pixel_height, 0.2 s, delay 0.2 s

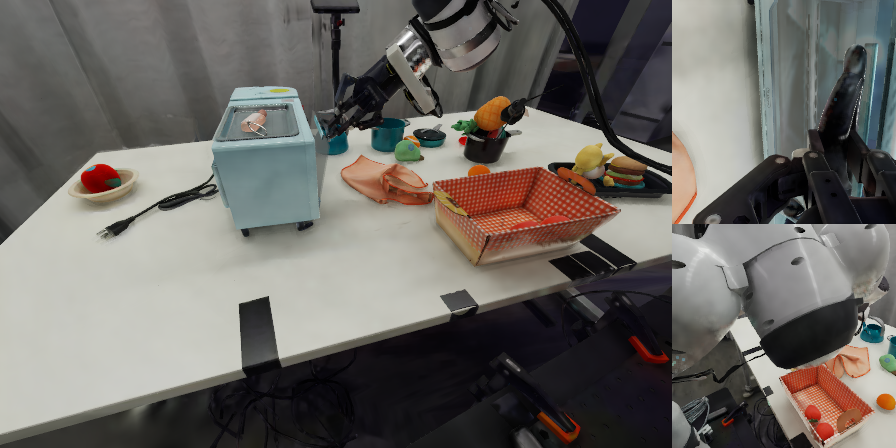R -2 203 616, -75 65 -14, -64 -76 -10, 24. Camera 382, -1 61 79, 100 2 0

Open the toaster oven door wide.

R350133162497498523476
